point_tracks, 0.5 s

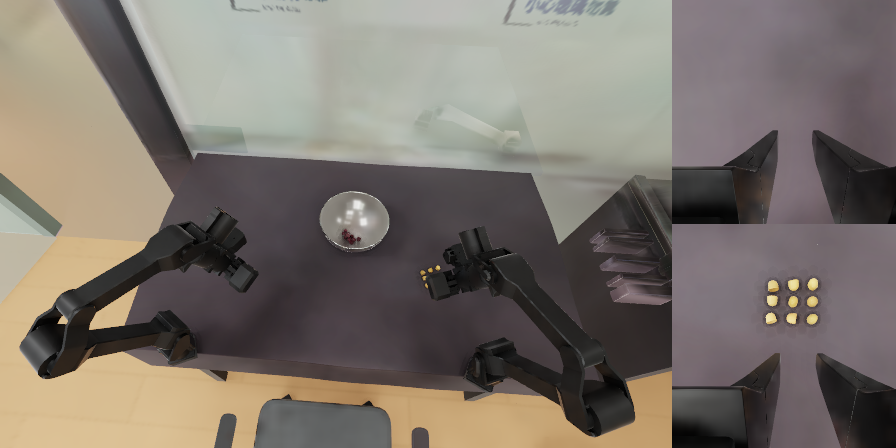R 307 154 901, -10 25 96, 96 -22 16, 25. L -259 112 890, 20 30 93, 80 50 -33, 24. Camera 936, 1 -56 -83
0: (475.1, 277.6, 0.786)
1: (444.8, 284.4, 0.897)
2: (460.4, 280.2, 0.905)
10: (211.5, 257.7, 0.777)
11: (242.3, 271.7, 0.882)
12: (230.4, 262.5, 0.897)

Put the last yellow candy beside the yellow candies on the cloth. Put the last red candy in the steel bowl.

0: (475.1, 277.5, 0.786)
1: (444.9, 284.3, 0.897)
2: (460.3, 280.1, 0.905)
10: (209.2, 259.0, 0.776)
11: (240.1, 273.2, 0.881)
12: (228.2, 263.7, 0.896)
